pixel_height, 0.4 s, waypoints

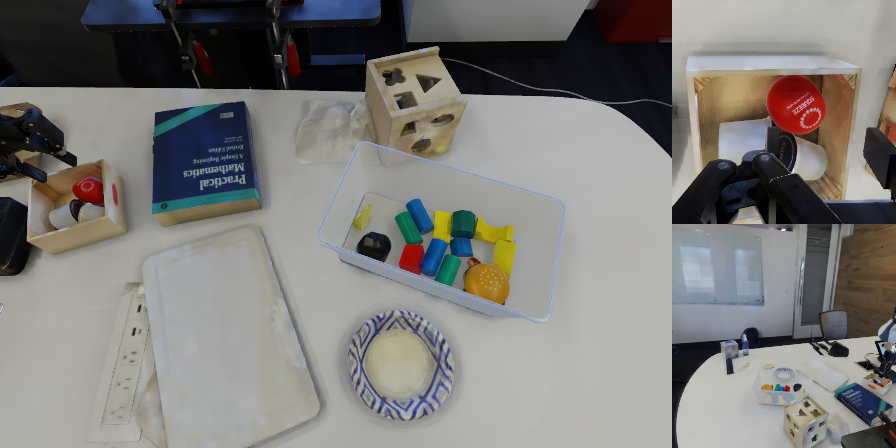R -478 489 358, 25 97 9, 91 -26 33, 58. Camera 598, -2 89 45, 100 2 0

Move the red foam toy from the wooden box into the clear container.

R091193029502500494501
